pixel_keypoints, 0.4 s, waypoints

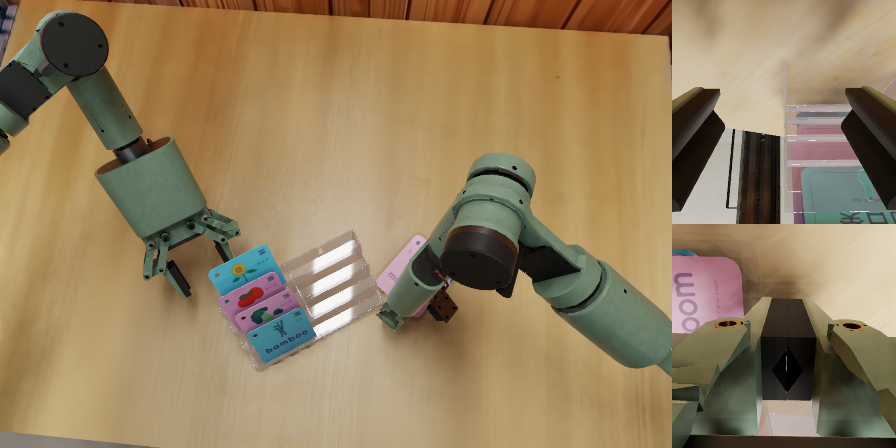R 81 124 749, -18 48 86, -64 60 -48, 0. L -172 73 734, 34 80 50, 89 -44 10, 58. Camera 781, -3 -28 -96

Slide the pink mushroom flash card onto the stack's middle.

R592569512572609515557635506 L330473500401560500347601500
